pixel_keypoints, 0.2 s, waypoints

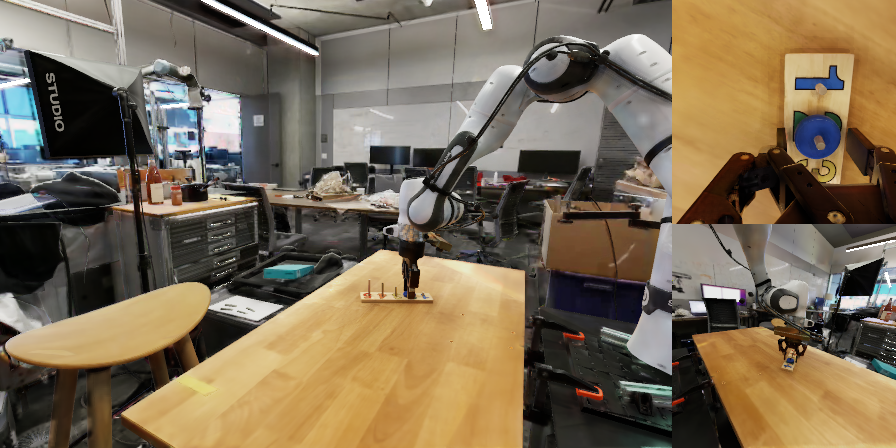R 223 209 1038, -1 98 20, -1 20 -98, 55. Camera 432, 1 -98 -20

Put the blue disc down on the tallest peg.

R575545500571595496575607504
